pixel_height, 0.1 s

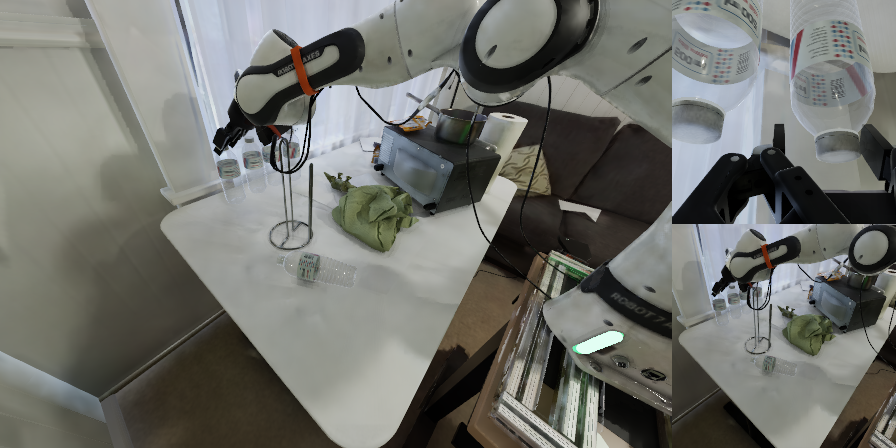R -312 275 665, -62 77 17, -25 1 -97, 58. Camera 457, 4 63 77, 100 -6 0

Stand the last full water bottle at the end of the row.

R226147183500500500499
